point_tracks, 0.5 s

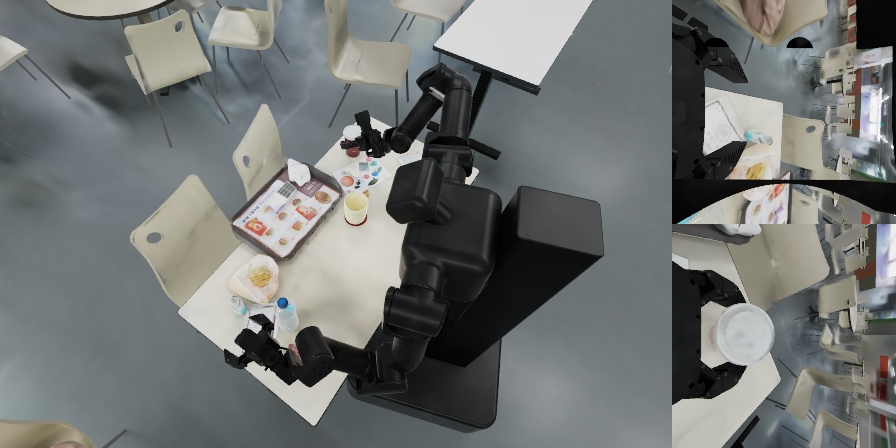R 68 -360 1694, -37 -23 90, 88 -41 25, 88. L -300 333 1203, -67 -8 74, 54 -73 42, 108. Camera 1312, 0 -53 -85
0: (364.1, 141.0, 1.586)
1: (340.9, 144.3, 1.680)
2: (362.9, 135.3, 1.707)
10: (258.0, 345.5, 1.114)
11: (250.4, 316.2, 1.230)
12: (223.1, 351.7, 1.176)

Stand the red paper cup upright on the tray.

0: (364.1, 141.1, 1.585)
1: (341.9, 144.0, 1.681)
2: (361.9, 135.8, 1.706)
